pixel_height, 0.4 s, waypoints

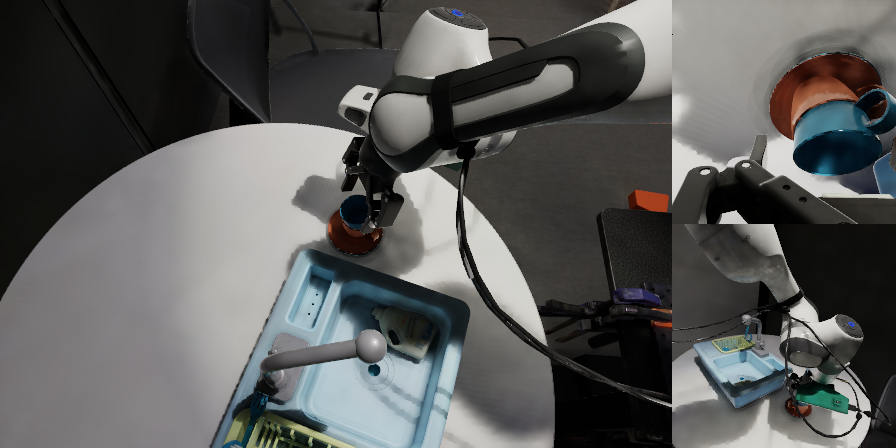R 35 660 355, -30 92 -24, 35 -13 -93, 84. Camera 721, 0 89 45, 100 0 0

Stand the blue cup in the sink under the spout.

R356211063500500500500
